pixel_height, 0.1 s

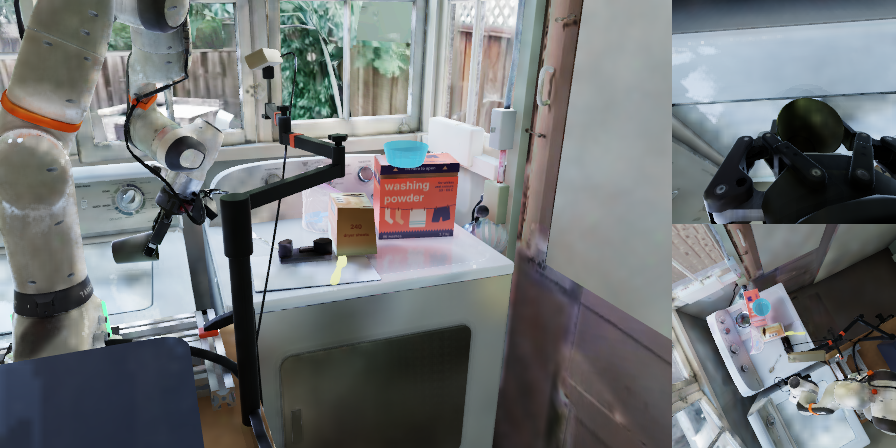R -465 514 1231, -49 86 -14, 24 -1 -97, 76. Camera 565, 0 34 94, 100 0 0

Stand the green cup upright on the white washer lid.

R142242068499500467460
